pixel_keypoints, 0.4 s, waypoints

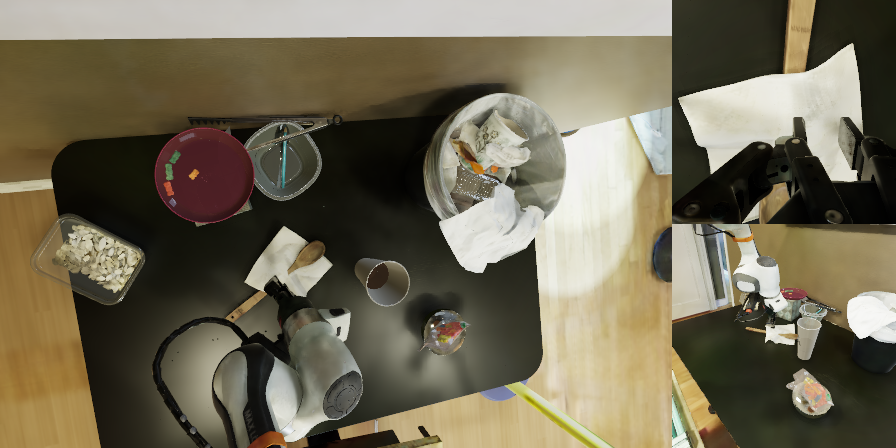R -132 142 774, -42 -31 85, -56 -65 -51, 30. Camera 840, 21 5 -98

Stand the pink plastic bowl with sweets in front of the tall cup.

R439645337438601365418593370
